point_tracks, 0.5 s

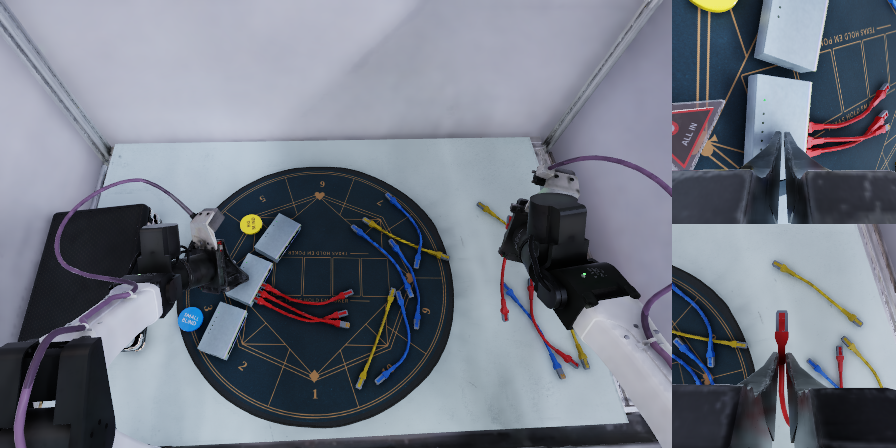R 319 18 737, 18 -39 90, 97 22 -10, 6. L -194 105 838, 55 -14 82, 83 0 -56, 0. Camera 837, 2 -47 -88
0: (528.5, 266.0, 0.629)
1: (505.0, 232.4, 0.738)
2: (519.3, 235.5, 0.736)
10: (193.0, 291.1, 0.739)
11: (245.3, 275.2, 0.832)
12: (238.4, 274.5, 0.843)

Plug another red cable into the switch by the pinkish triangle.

0: (507.9, 276.6, 0.610)
1: (473.0, 239.1, 0.717)
2: (484.2, 238.6, 0.718)
10: (193.5, 299.7, 0.745)
11: (244.1, 287.6, 0.843)
12: (237.1, 287.4, 0.853)
